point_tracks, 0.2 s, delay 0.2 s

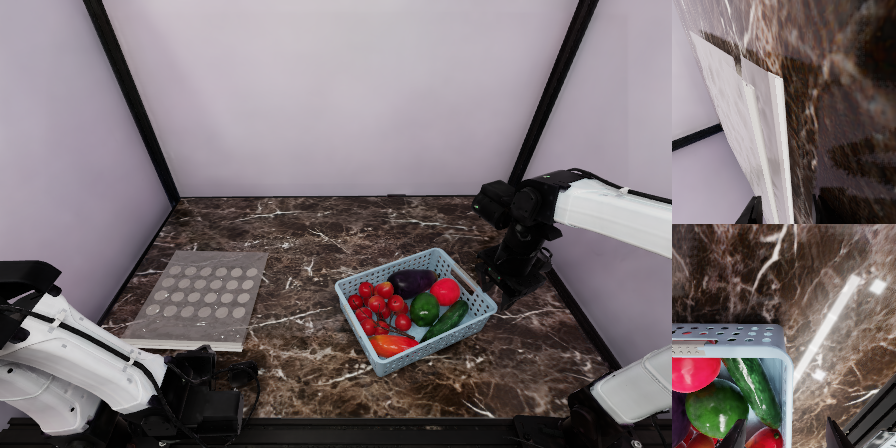R 315 142 635, 1 77 64, 40 58 -71, 45. L -271 274 667, -13 -14 98, -6 99 13, 27. Camera 658, -1 -77 -64
0: (517.1, 252.7, 0.559)
1: (483.7, 284.2, 0.658)
2: (508.5, 308.8, 0.612)
10: (186.5, 394.2, 0.549)
11: (205.4, 366.7, 0.670)
12: (205.5, 345.5, 0.664)

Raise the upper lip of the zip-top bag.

0: (517.1, 252.7, 0.559)
1: (483.8, 284.4, 0.658)
2: (508.4, 308.6, 0.612)
10: (186.2, 393.4, 0.548)
11: (205.1, 365.8, 0.669)
12: (205.2, 344.9, 0.663)
